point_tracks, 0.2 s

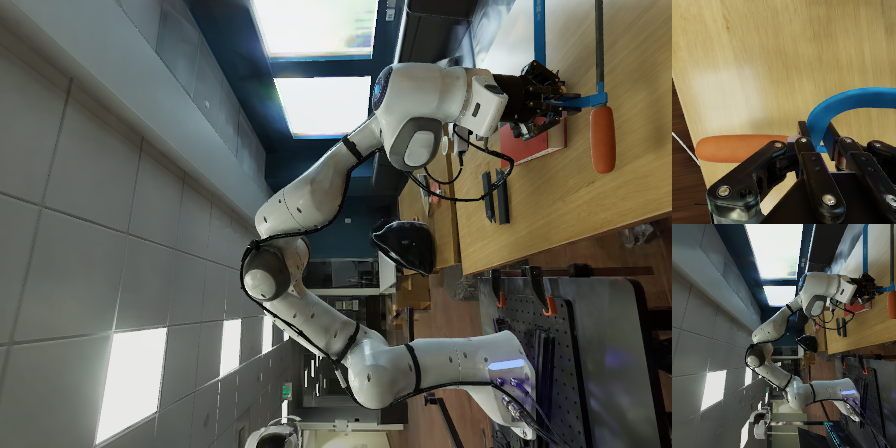R 412 -210 572, 99 3 13, 2 -100 5, 20. Camera 516, -100 1 4
0: (507.3, 99.3, 0.556)
1: (570.4, 115.7, 0.571)
2: (570.1, 93.6, 0.572)

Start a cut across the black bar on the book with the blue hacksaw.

0: (521.3, 102.8, 0.555)
1: (593.8, 109.3, 0.549)
2: (593.7, 97.4, 0.550)
